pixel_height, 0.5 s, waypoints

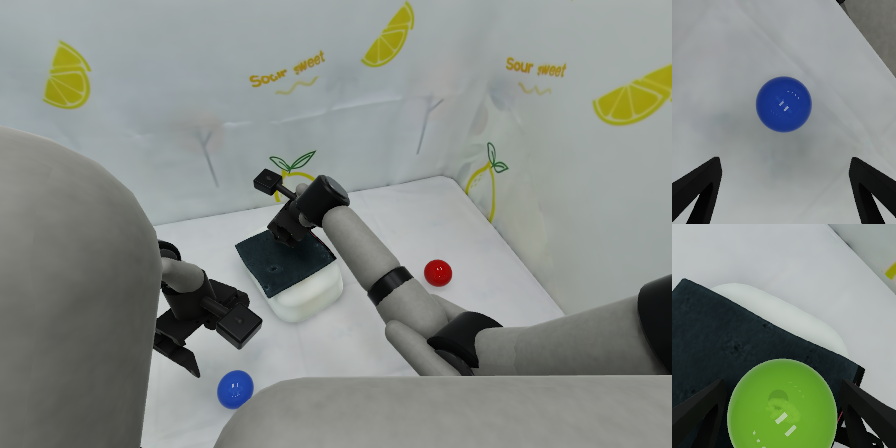R -111 528 503, -49 81 33, 47 -8 88, 72. L -184 498 215, 14 95 -27, -51 -17 -84, 80. Base. Camera 627, 0 72 69, 100 0 0

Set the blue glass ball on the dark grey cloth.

R296215150501500500501 L228368082500500501501 B500500501
